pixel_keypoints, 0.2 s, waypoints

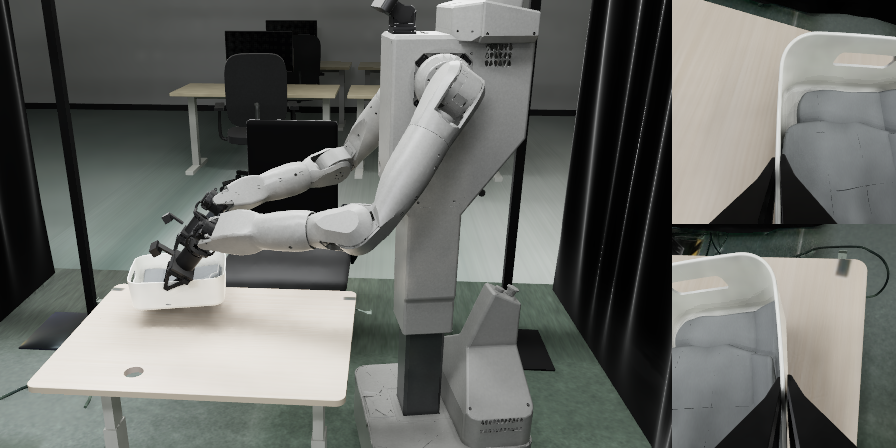R -499 103 2006, -60 79 9, -10 -19 98, 5. L -476 175 1820, -62 71 32, -10 -49 87, 4. Base. Camera 930, 0 -94 -34

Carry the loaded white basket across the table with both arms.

R363504500340550502341549498 L356548500333590498332595502 B508505502
